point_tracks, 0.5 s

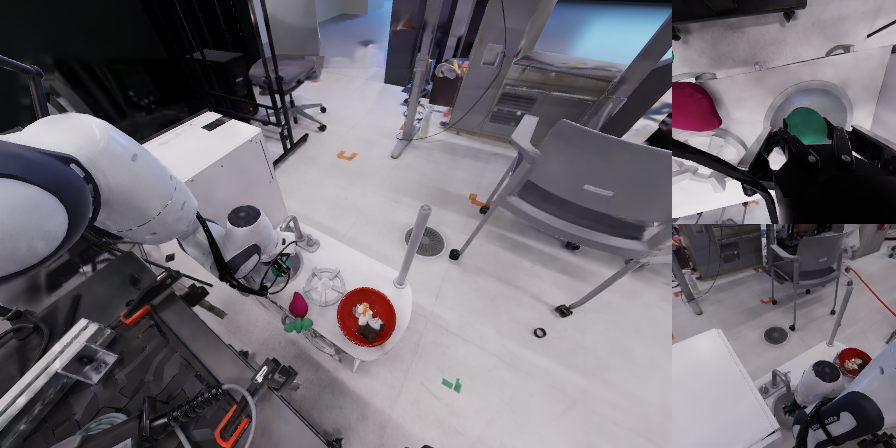R -197 155 809, 3 51 86, -75 -56 36, 60. Camera 719, -5 -63 -77
0: (270.6, 254.6, 0.706)
1: (287.5, 275.6, 0.794)
2: (272.3, 261.2, 0.823)

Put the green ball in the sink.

0: (273.5, 256.6, 0.739)
1: (287.1, 272.9, 0.834)
2: (279.5, 266.1, 0.849)
